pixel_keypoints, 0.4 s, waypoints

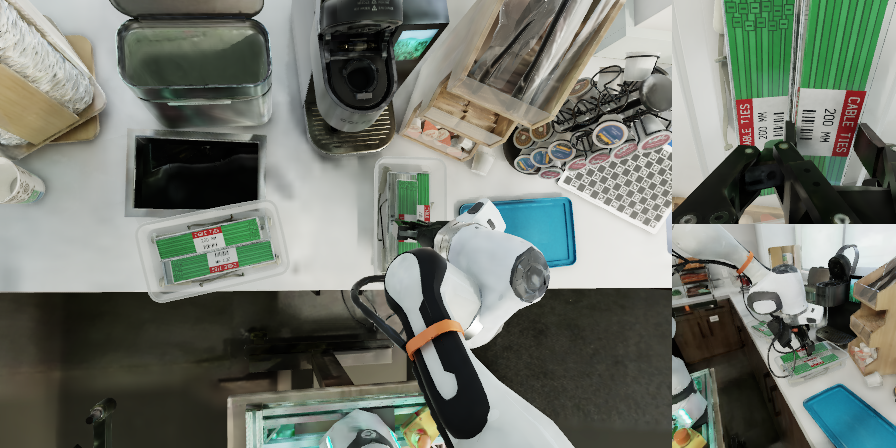R 152 1 842, -29 -20 93, -95 -4 -30, 48. Camera 891, 16 -6 -98

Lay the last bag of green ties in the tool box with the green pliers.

R595515525573496515561496530
